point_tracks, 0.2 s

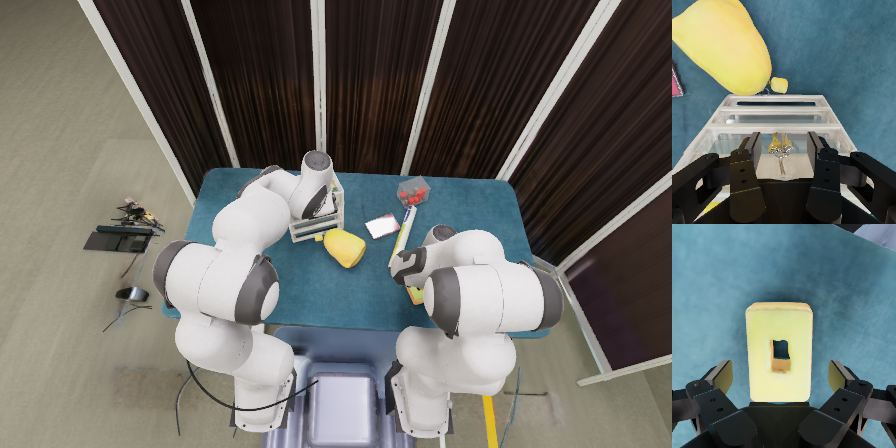R 298 201 1258, -1 54 84, -95 25 -17, 85. L -72 -44 1223, -8 37 93, -95 25 -18, 42. Camera 1241, 1 -54 -84
0: (428.2, 266.3, 1.157)
1: (434.0, 277.0, 1.267)
2: (406.9, 285.3, 1.249)
10: (315.8, 195.8, 1.112)
11: (306.2, 213.4, 1.217)
12: (323.6, 209.0, 1.228)

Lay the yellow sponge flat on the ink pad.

0: (428.1, 266.2, 1.160)
1: (433.9, 277.0, 1.270)
2: (406.8, 285.3, 1.252)
10: (315.8, 195.8, 1.112)
11: (306.2, 213.5, 1.217)
12: (323.6, 209.0, 1.228)
